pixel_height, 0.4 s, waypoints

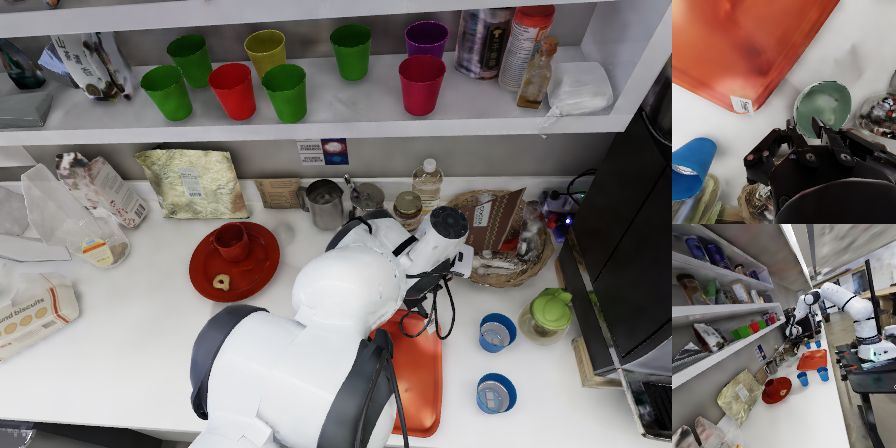R 96 950 485, -10 98 19, -49 -22 85, 35. Camera 1029, -9 82 57, 99 11 0

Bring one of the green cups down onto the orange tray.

R404250215506525520501
